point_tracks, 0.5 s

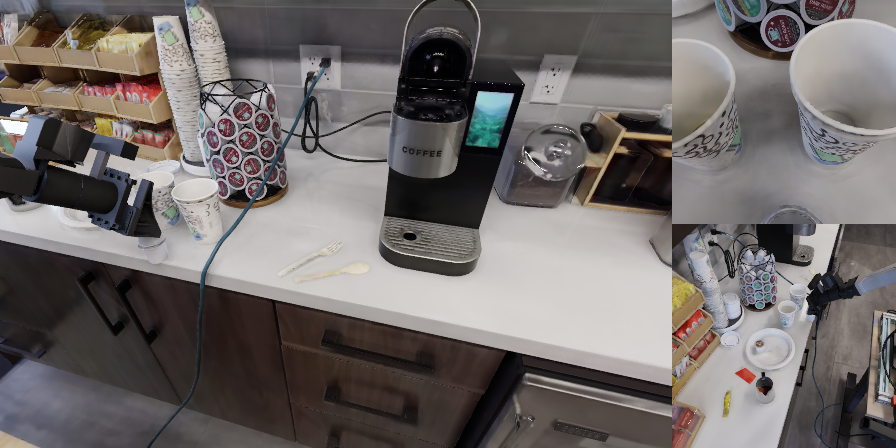R -371 11 633, 34 15 93, 89 26 -37, 58. Camera 453, 0 -81 -59
0: (78.2, 219.8, 0.522)
1: (131.2, 224.5, 0.648)
2: (158.4, 235.2, 0.619)

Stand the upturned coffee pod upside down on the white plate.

0: (78.3, 219.6, 0.522)
1: (134.9, 225.7, 0.644)
2: (154.6, 233.4, 0.623)
